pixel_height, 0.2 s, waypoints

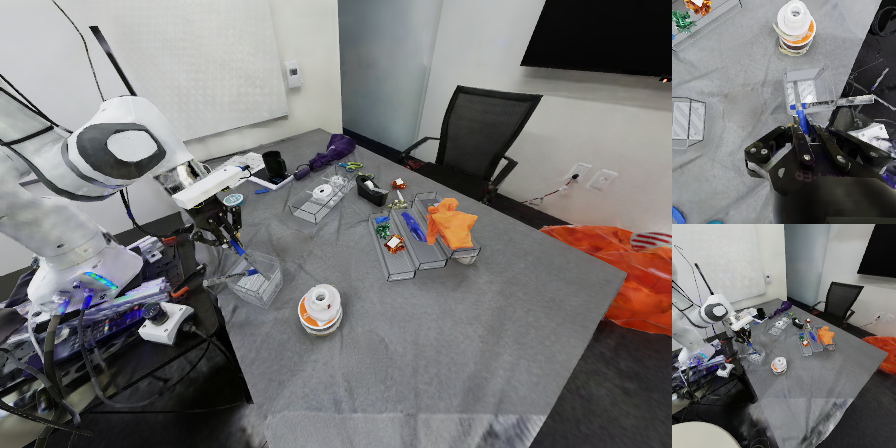R -279 405 376, 32 93 -20, -53 0 -85, 17. Camera 535, -4 67 74, 100 6 0

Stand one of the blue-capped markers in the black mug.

R234245135500500500484
